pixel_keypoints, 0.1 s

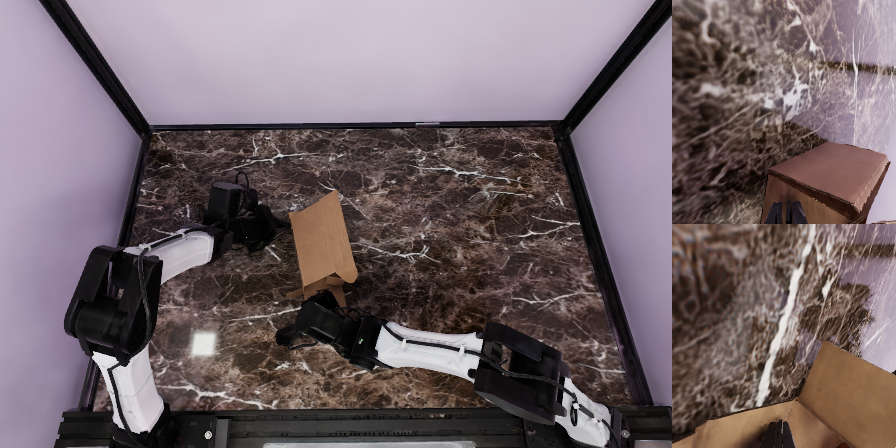R -52 170 906, -41 -25 88, -40 -81 -42, 2. L -121 7 966, 68 -5 73, 57 -59 -57, 1. Camera 908, -1 -42 -91

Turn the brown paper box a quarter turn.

R497652505480621508476606505 L420504507465505504461510500
